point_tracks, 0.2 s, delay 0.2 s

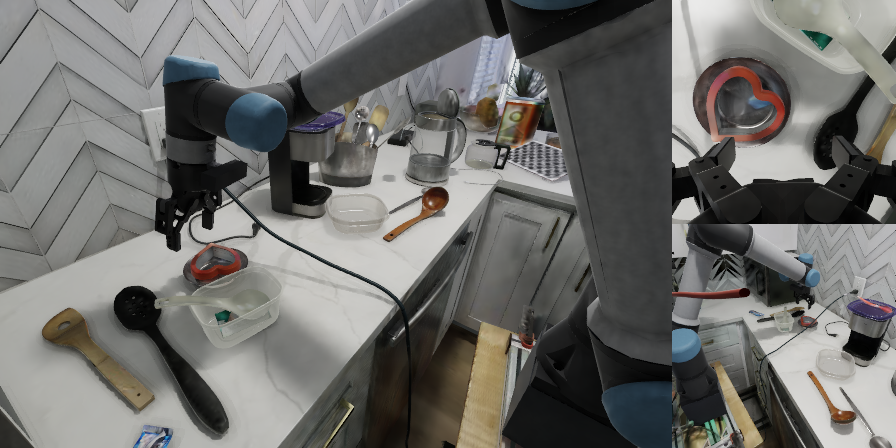R -271 22 611, -20 86 47, -30 40 -87, 85. Camera 472, 3 -86 -52
0: (191.9, 176.4, 0.556)
1: (209.7, 224.4, 0.657)
2: (171.6, 248.5, 0.566)

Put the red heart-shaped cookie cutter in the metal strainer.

0: (192.0, 177.1, 0.557)
1: (209.9, 224.9, 0.658)
2: (171.8, 249.1, 0.567)
